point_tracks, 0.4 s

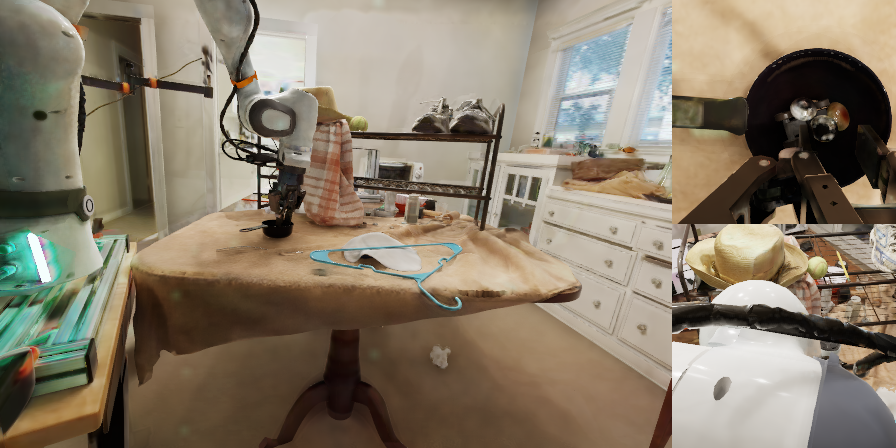R -150 -10 881, -21 92 32, 52 -17 84, 28. Camera 256, 6 -97 -24
0: (290.6, 180.0, 0.842)
1: (277.9, 221.9, 0.860)
2: (289.2, 219.2, 0.901)

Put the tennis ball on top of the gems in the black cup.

0: (294.7, 160.6, 0.821)
1: (280.3, 202.9, 0.847)
2: (292.6, 201.1, 0.885)
